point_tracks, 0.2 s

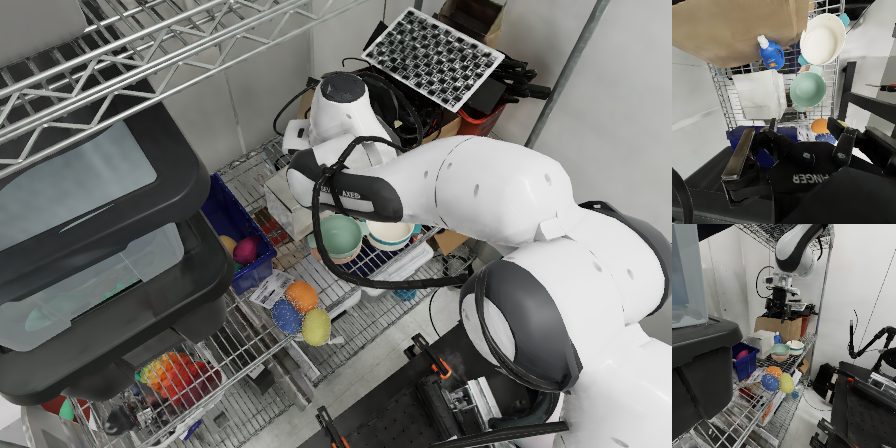R -28 -67 1037, -11 40 91, 56 78 -28, 88. Camera 1098, 1 -53 -85
0: (328.5, 164.2, 0.928)
1: (309.6, 174.1, 1.053)
2: (337.3, 212.5, 1.022)

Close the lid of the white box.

done
